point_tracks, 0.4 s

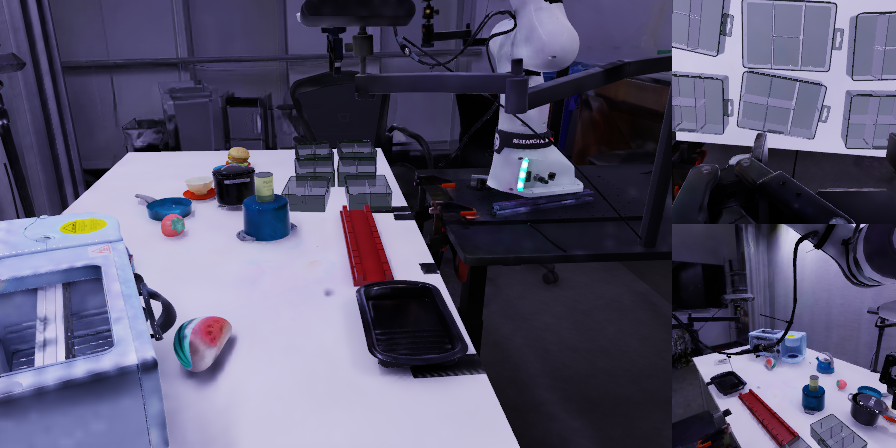R -3 -432 1637, 2 93 38, -14 -37 92, 88. Camera 534, 0 -92 -38
0: (334.1, 30.5, 1.592)
1: (337.7, 76.8, 1.588)
2: (332.5, 72.0, 1.687)

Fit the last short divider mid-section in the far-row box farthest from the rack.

0: (333.8, 28.4, 1.589)
1: (337.2, 74.8, 1.585)
2: (332.1, 70.2, 1.684)
